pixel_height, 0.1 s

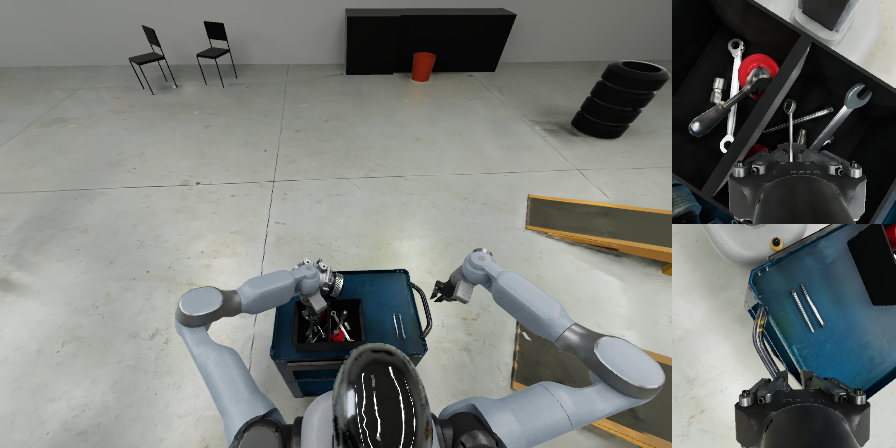R 375 992 505, -20 97 14, -86 -24 44, 17. L -85 1123 466, 8 99 -12, -83 0 -56, 6. Camera 1158, 0 74 68, 100 1 0

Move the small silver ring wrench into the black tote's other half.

R433300166500500500501 L317323039500500500494
